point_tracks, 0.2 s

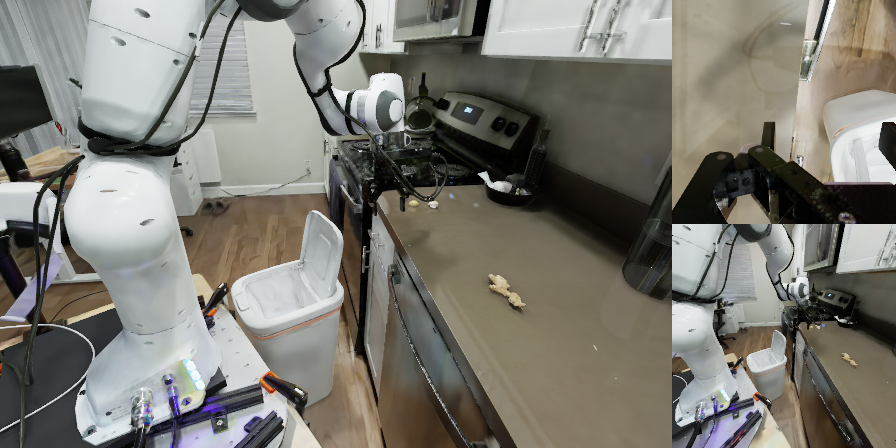R 147 -34 901, 8 93 36, -97 15 -17, 75. Camera 458, 0 -88 -47
0: (387.8, 168.8, 0.858)
1: (405.0, 209.3, 0.909)
2: (372.5, 214.3, 0.893)

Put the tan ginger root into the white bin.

0: (397.4, 170.0, 0.819)
1: (413.7, 212.2, 0.872)
2: (380.1, 217.1, 0.855)
